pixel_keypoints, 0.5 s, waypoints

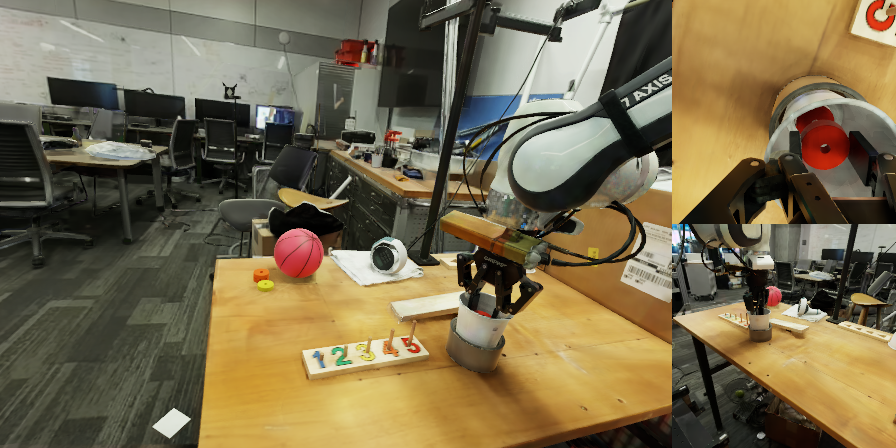R 253 156 562, -13 94 31, -57 -32 76, 35. Camera 387, 11 -94 -32

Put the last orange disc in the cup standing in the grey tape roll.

R662543507650641532640633485
